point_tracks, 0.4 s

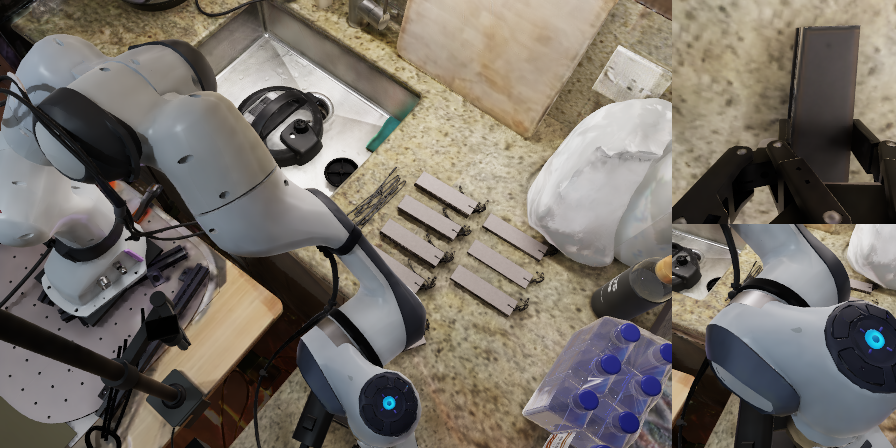R 56 340 920, -1 41 91, 38 -84 38, 44. Camera 1157, 0 -41 -91
0: (374.2, 417.2, 0.810)
1: (361.9, 441.2, 0.907)
2: (375.2, 404.5, 0.932)

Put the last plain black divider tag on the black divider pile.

0: (373.8, 418.1, 0.811)
1: (366.9, 430.0, 0.917)
2: (371.6, 416.6, 0.926)
